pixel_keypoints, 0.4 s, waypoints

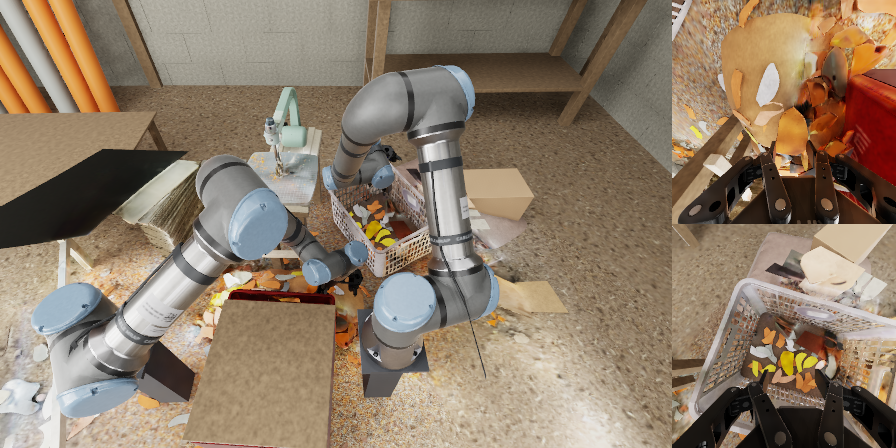R 170 -142 1340, 21 44 87, 73 53 -44, 72. L -72 234 1205, -44 49 76, -6 82 -57, 51. Camera 738, 0 -64 -77

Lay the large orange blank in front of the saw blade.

R538423500532439502551457498 L475525335470562361474551345
